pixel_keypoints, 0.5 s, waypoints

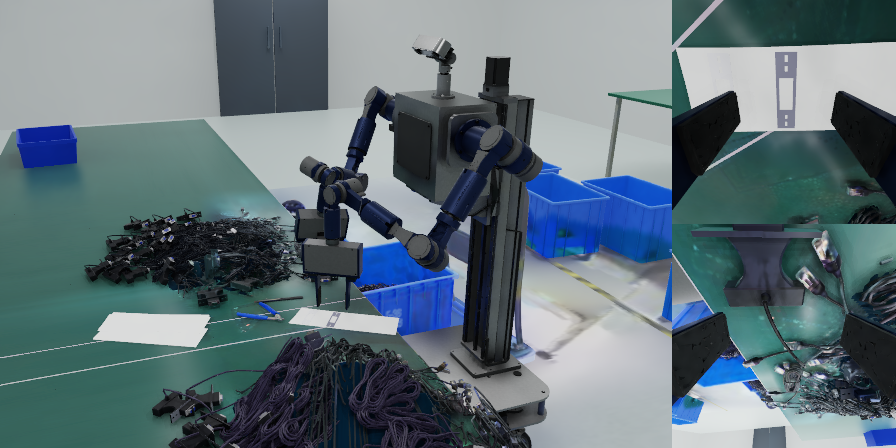R -60 98 2035, -12 75 65, -98 1 -20, 86. L -8 211 1762, 1 94 35, 97 7 -23, 72. Camera 857, 0 -94 -34

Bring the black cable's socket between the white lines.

R487509496501548498467551498 L497561501512623501482619500
